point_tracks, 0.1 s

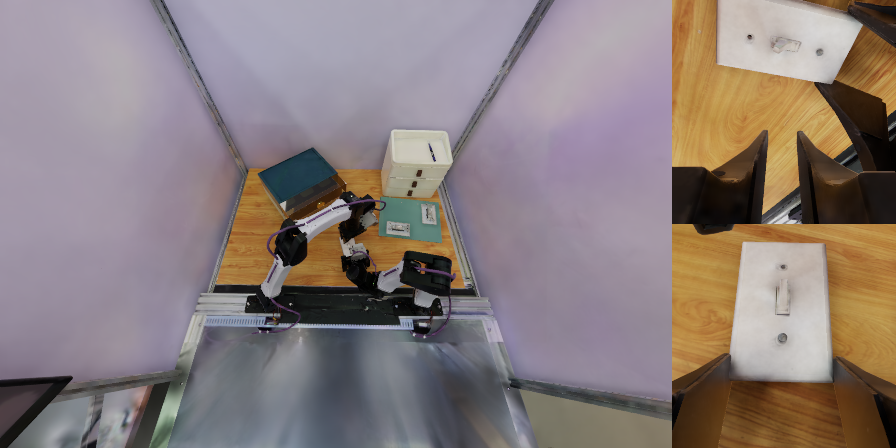R 72 147 986, -24 -62 74, 97 -23 11, 70. L 41 66 937, 8 50 86, 44 76 -48, 18. Camera 954, 0 -50 -86
0: (360.0, 277.0, 0.897)
1: (342.3, 258.4, 0.981)
2: (361.0, 253.5, 0.992)
10: (344.1, 225.5, 0.833)
11: (347.3, 242.6, 0.928)
12: (343.3, 235.7, 0.946)

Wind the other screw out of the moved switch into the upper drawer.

0: (360.0, 277.1, 0.897)
1: (343.7, 258.0, 0.982)
2: (359.6, 253.9, 0.991)
10: (349.6, 232.2, 0.858)
11: (350.4, 248.4, 0.953)
12: (346.2, 241.5, 0.970)
